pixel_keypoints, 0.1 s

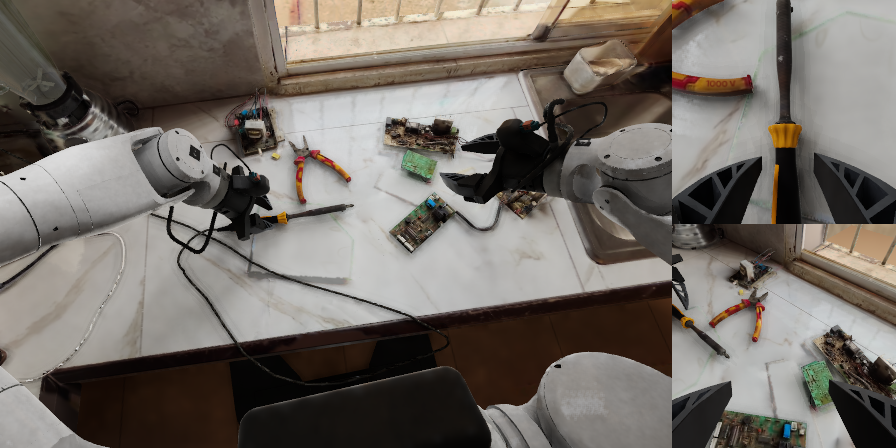R 208 -101 626, -60 -20 77, 62 -72 30, 69. L -139 -16 759, 43 27 86, 18 91 -38, 48. Camera 733, 0 -38 -92

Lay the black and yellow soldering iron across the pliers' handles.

R692421500606440499636384501 L395461505436509506432469502
